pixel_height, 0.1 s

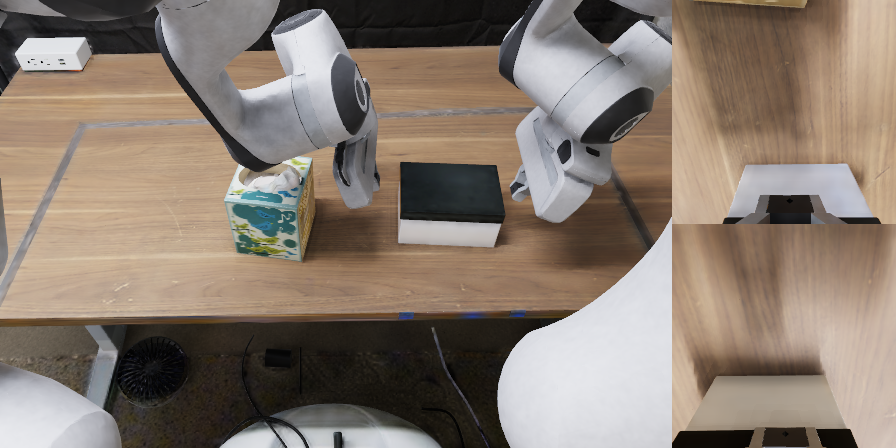R 275 602 588, -40 92 1, -6 -2 -100, 0. L 48 598 610, 36 93 -6, 10 2 99, 0. Camera 695, -1 76 66, 100 2 0

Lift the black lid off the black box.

R513192076502500497500 L386185081502496499500
